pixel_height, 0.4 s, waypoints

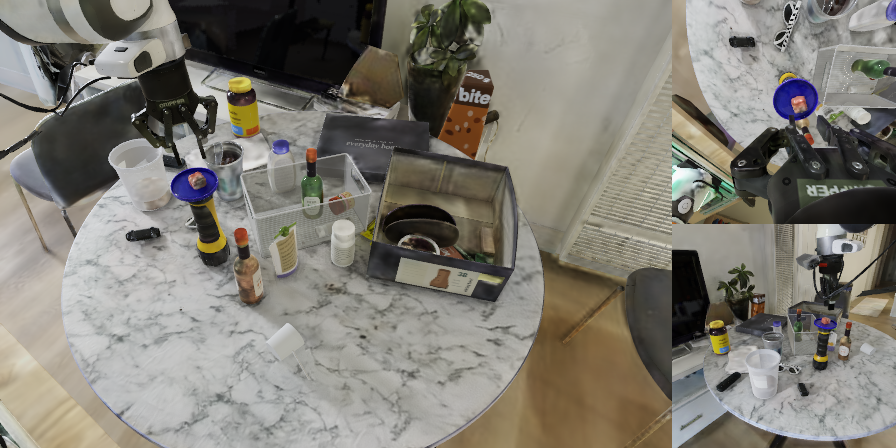R -246 466 641, 10 99 -8, 92 -6 38, 38. Camera 742, 1 70 71, 100 -2 0

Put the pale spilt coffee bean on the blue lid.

R236150267496494501487
